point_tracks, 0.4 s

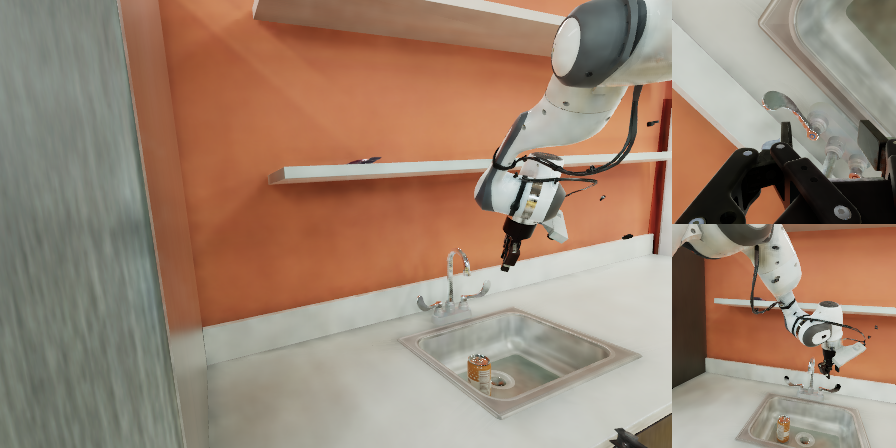R 506 115 974, 1 81 59, -39 54 -74, 55. Camera 591, -6 -99 -13
0: (517.3, 230.5, 0.904)
1: (504.8, 254.8, 1.002)
2: (504.8, 270.7, 0.946)

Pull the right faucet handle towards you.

0: (502.2, 240.4, 0.979)
1: (488.0, 262.1, 1.078)
2: (496.7, 278.2, 1.016)
